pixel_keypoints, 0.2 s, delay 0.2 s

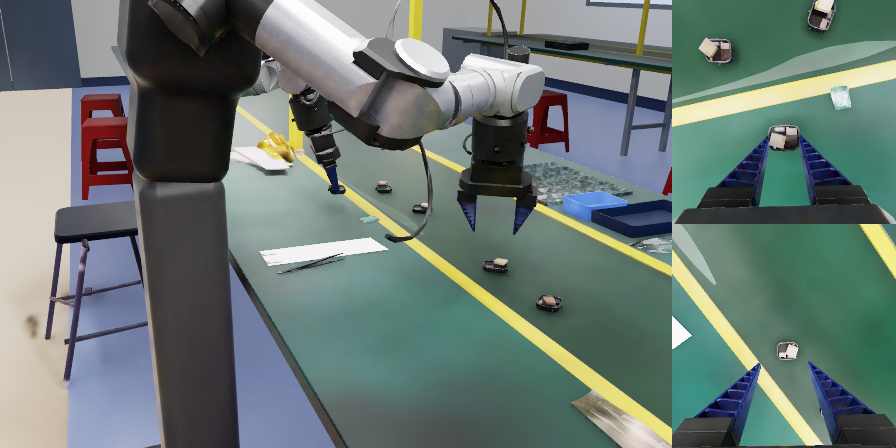R 287 6 1199, 10 76 64, 97 8 -24, 70. L 0 -88 1556, 33 86 38, 17 34 -92, 44. Camera 501, 0 -94 -34

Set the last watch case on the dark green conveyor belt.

R661424500631502501685508499 L509374514527448517523437511
